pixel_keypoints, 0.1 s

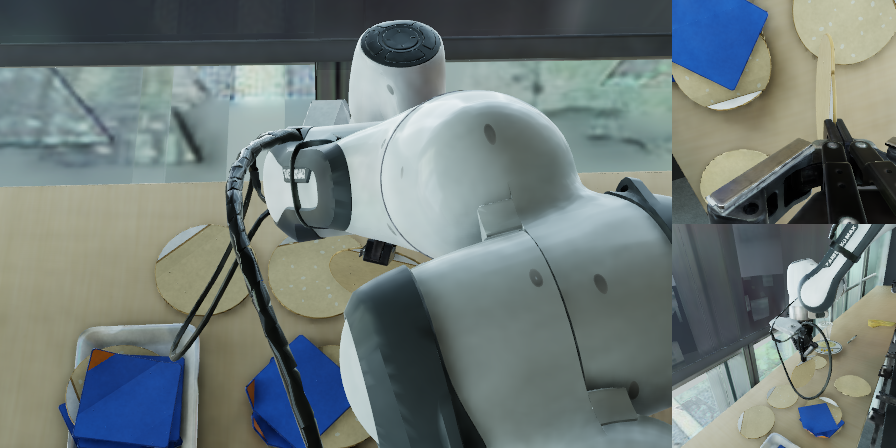R 56 28 1222, -1 53 84, 26 -82 52, 3. Camera 1211, 0 -53 -85

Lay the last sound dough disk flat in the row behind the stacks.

R558439505551540505556515505
